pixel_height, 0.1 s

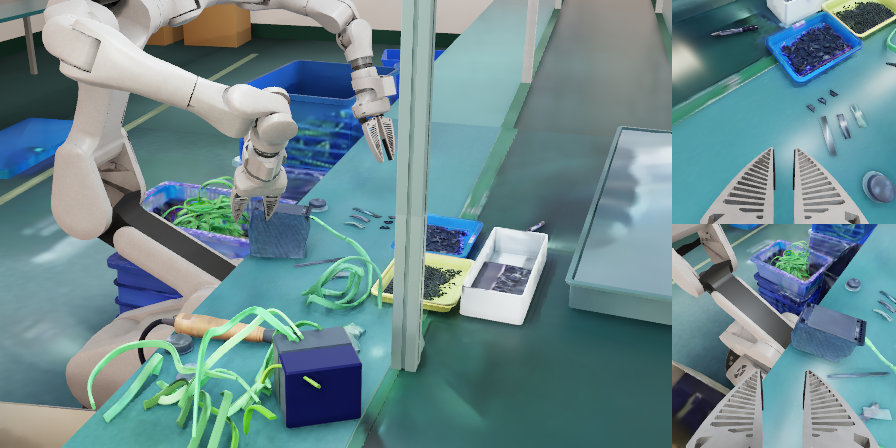R -179 663 1649, -20 81 56, 95 3 30, 56. L 132 694 2150, 25 91 -34, -81 0 -59, 25. Camera 820, 0 38 92, 100 0 0

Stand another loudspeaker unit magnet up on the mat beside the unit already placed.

R241224160497502496501 L385156126500500500501
